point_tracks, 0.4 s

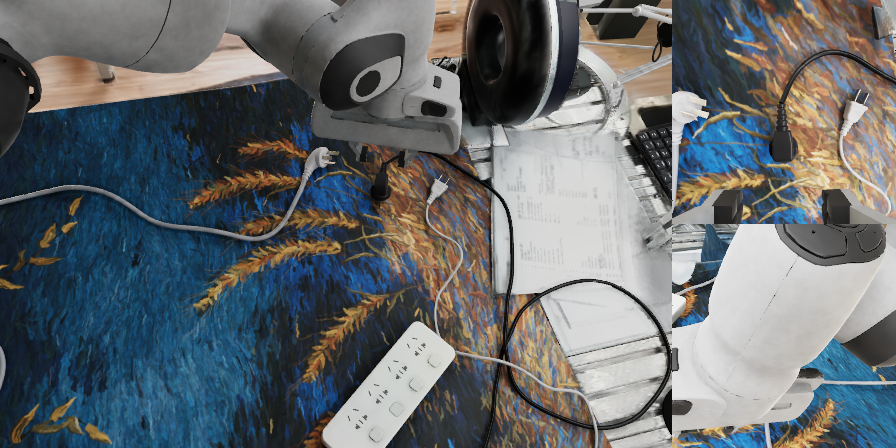R 67 -96 854, 0 61 79, 98 15 -11, 45. Camera 820, 8 -46 -88
0: (389.0, 89.6, 0.759)
1: (360.2, 153.2, 0.858)
2: (405.6, 159.4, 0.851)

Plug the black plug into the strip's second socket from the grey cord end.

0: (383.9, 105.7, 0.809)
1: (359.0, 169.2, 0.903)
2: (403.8, 172.9, 0.895)
